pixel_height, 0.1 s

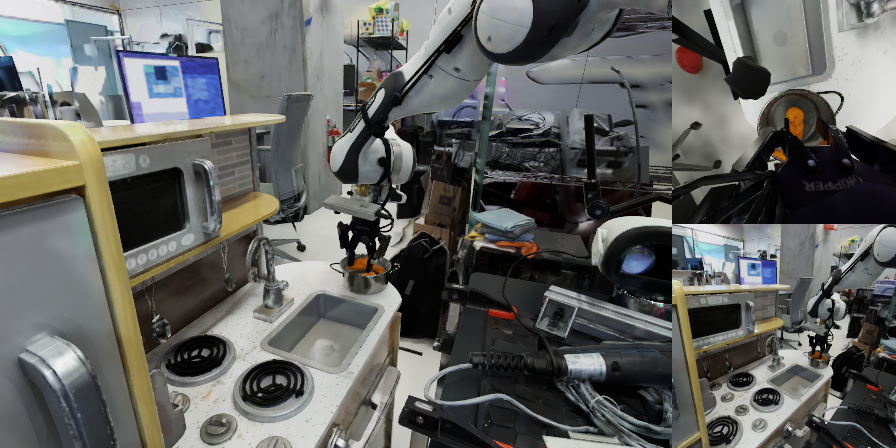R 60 418 853, -10 99 -12, -80 -1 60, 48. Camera 476, 0 34 94, 100 0 0

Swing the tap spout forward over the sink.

R363249106499500499499
